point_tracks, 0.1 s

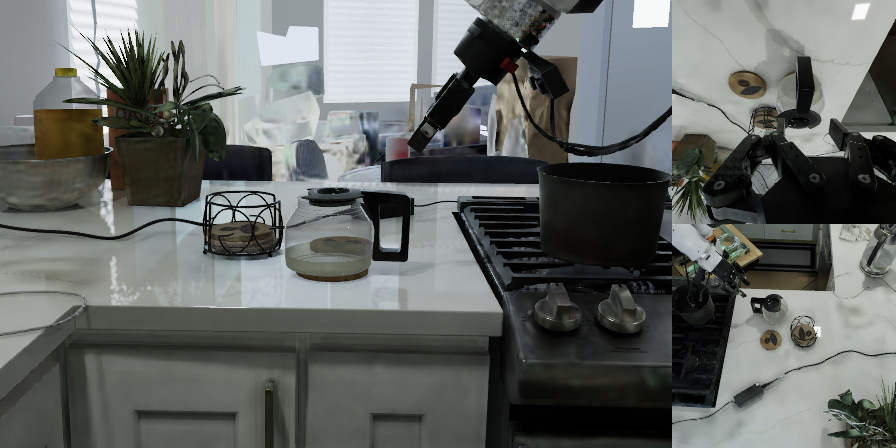R 107 -109 1053, -59 76 28, -14 24 -96, 55. Camera 295, 1 -98 -21
0: (477.1, 65.0, 1.020)
1: (419.7, 136.3, 1.089)
2: (417.0, 144.5, 1.017)

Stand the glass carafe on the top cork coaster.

0: (480.4, 54.8, 1.014)
1: (424.0, 129.5, 1.081)
2: (421.6, 135.3, 1.008)
